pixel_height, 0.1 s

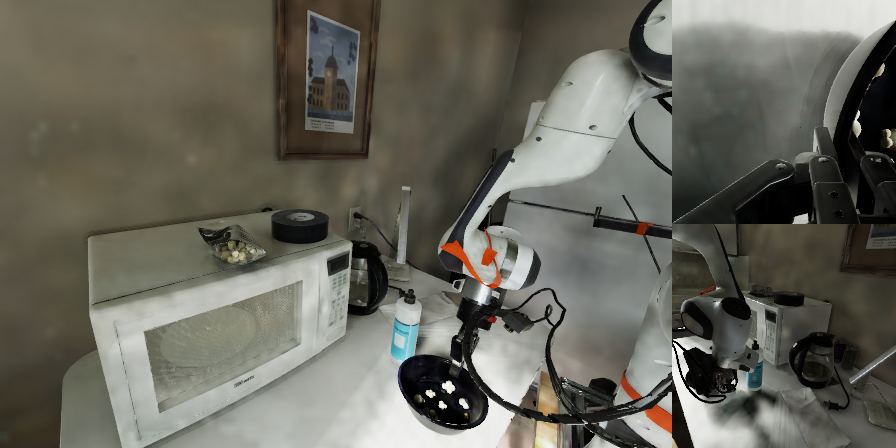R 307 507 517, -28 92 -28, -67 -39 -63, 10. Camera 573, 2 30 95, 100 -5 0

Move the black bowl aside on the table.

R454375053503500499490
